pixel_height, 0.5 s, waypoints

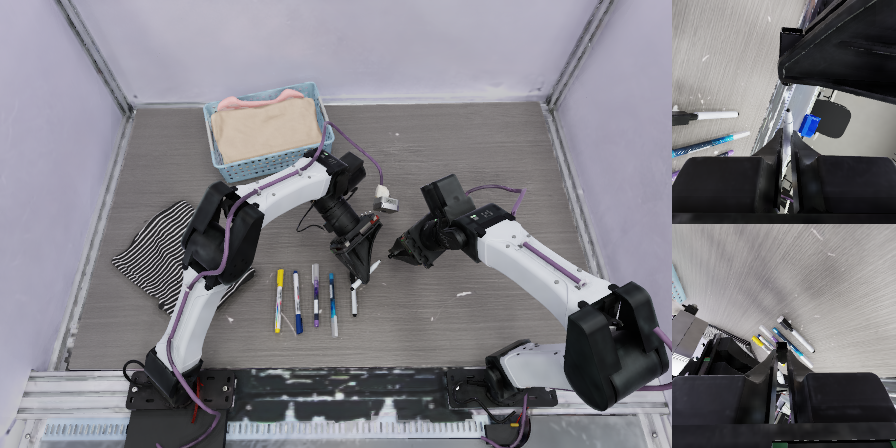R 108 834 407, -33 88 36, 57 48 -66, 11. L 40 836 356, 61 51 -61, 37 -86 -35, 8. Camera 949, -2 87 49, 100 2 0

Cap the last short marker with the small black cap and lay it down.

R397249119502500500489 L365275114500500500492
